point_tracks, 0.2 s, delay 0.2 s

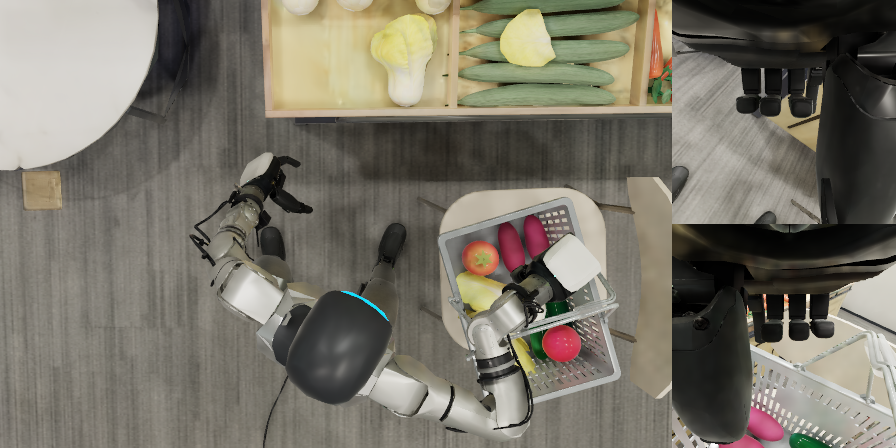R 381 57 1268, -8 -36 93, 79 -59 -17, 84, tips -60 58 185, -64 157 191, -53 90 120, -71 98 115, -89 105 108. L -83 -88 1577, 80 3 60, 25 89 -38, 107, tips -27 -42 191, -29 -165 198, -30 -90 129, -51 -94 125, -70 -101 123. Camera 1731, -2 7 -100
0: (567.9, 284.2, 1.157)
1: (519.0, 271.6, 1.277)
2: (566.6, 238.5, 1.259)
3: (-0.060, 0.058, 0.185)
4: (-0.064, 0.157, 0.191)
5: (-0.053, 0.090, 0.120)
6: (-0.071, 0.098, 0.115)
7: (-0.089, 0.105, 0.108)
10: (254.3, 182.0, 1.505)
11: (306.3, 209.9, 1.553)
12: (293.5, 161.8, 1.601)
13: (-0.027, -0.042, 0.191)
14: (-0.029, -0.165, 0.198)
15: (-0.030, -0.090, 0.129)
16: (-0.051, -0.094, 0.125)
17: (-0.070, -0.101, 0.123)

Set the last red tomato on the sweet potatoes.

0: (555.7, 285.5, 1.173)
1: (508.5, 268.4, 1.294)
2: (560.4, 235.6, 1.268)
3: (-0.060, 0.059, 0.185)
10: (254.2, 182.0, 1.505)
11: (306.3, 209.9, 1.553)
12: (293.5, 161.8, 1.601)
